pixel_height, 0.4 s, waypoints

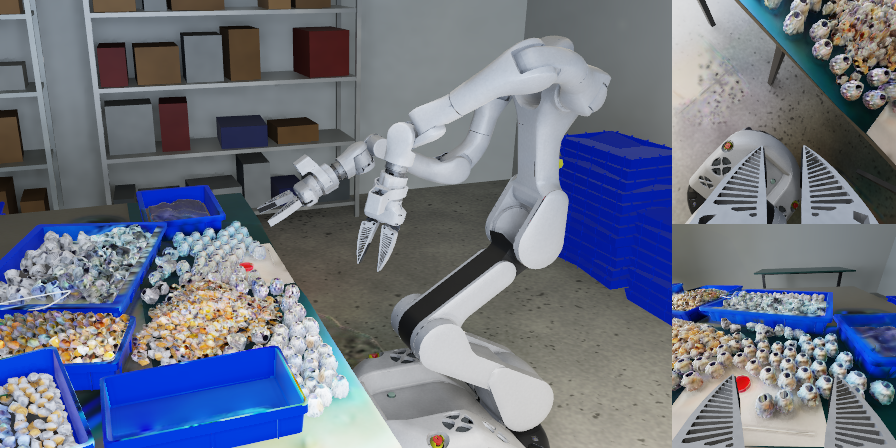R -207 698 1985, -84 46 -31, -33 3 94, 119. L 89 716 1680, -24 97 -6, -87 -18 46, 47. Base. Camera 816, 0 34 94, 100 0 0

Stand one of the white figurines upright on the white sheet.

R266215119500500500499 L370261100500500500501 B520499496
